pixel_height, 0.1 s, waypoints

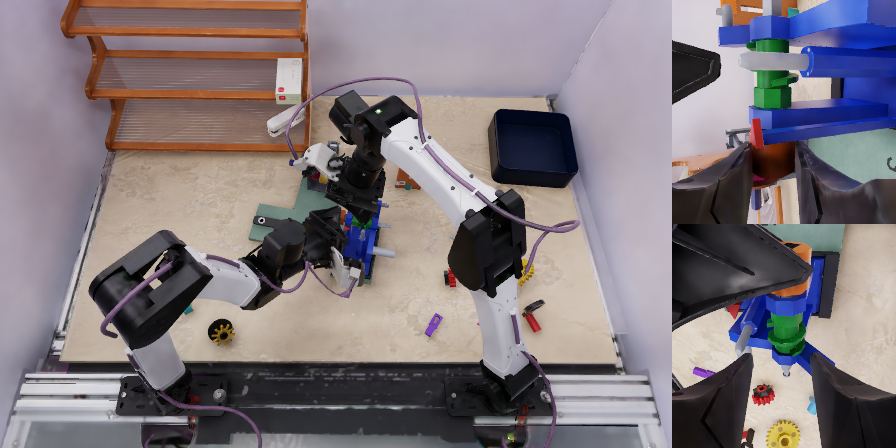R 62 819 485, -26 97 -5, 20 11 97, 43. L 13 862 487, 73 31 61, -8 93 -36, 30. Camera 966, 1 88 48, 100 -1 0

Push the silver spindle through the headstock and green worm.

R363210148500500500499 L339219104500499500470
